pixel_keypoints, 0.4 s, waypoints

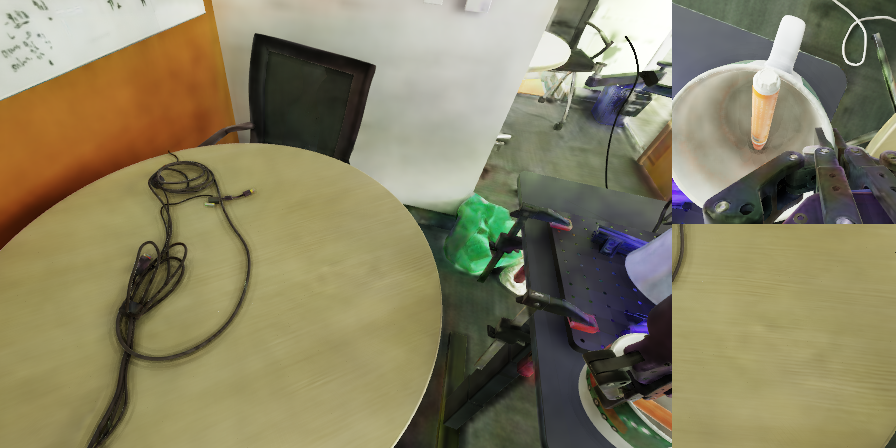R 286 176 337, 2 70 72, -100 3 0, 5. Camera 547, 4 -70 -71

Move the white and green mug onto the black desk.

R845691549772761536753762536
